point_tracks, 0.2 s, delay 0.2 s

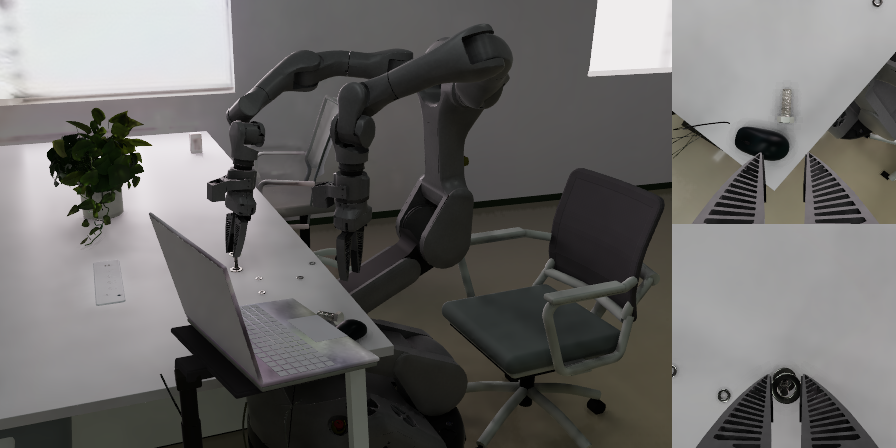R -293 74 1997, -14 96 25, -58 -28 77, 33. L 33 109 1642, 0 94 35, 50 -30 81, 46. Camera 817, 0 -94 -34
0: (237.8, 209.5, 1.967)
1: (237.7, 252.9, 1.976)
2: (229.1, 247.2, 2.017)
10: (350.5, 222.5, 1.600)
11: (356.6, 265.6, 1.668)
12: (343.2, 275.5, 1.615)

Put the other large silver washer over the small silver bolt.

0: (238.7, 219.8, 1.977)
1: (238.3, 262.7, 1.988)
2: (230.3, 257.2, 2.026)
10: (350.5, 222.5, 1.600)
11: (356.8, 265.5, 1.669)
12: (343.1, 275.6, 1.615)
